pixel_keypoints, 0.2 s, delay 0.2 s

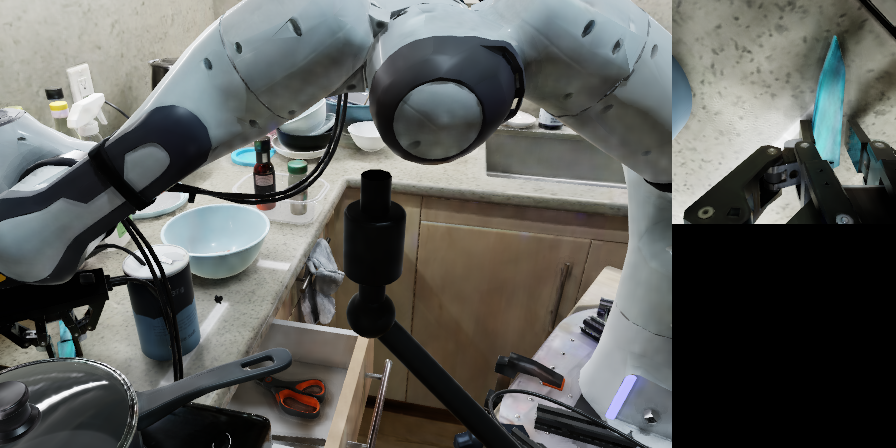R -381 177 743, -5 83 55, -90 21 -39, 29. Camera 523, 0 -88 -48

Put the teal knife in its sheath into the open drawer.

R204565479237664473220671487
